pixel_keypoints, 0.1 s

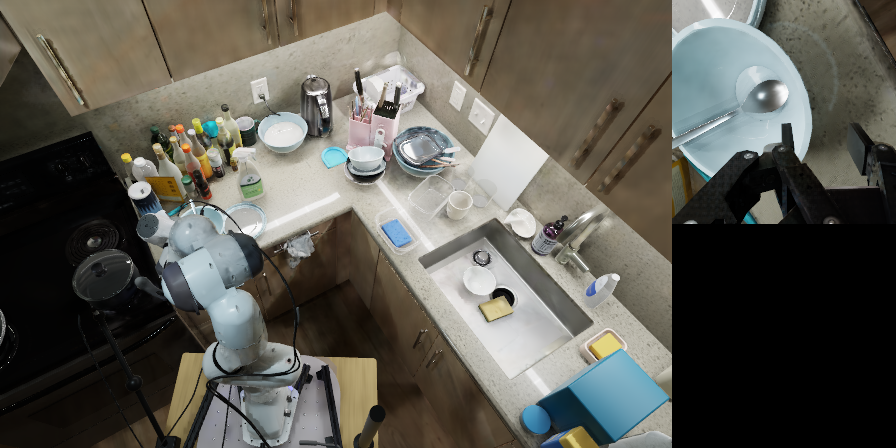R -518 75 1542, 3 20 98, -9 98 -20, 45. Camera 1604, 1 -55 -83

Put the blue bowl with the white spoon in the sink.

R341524505356521504353543505
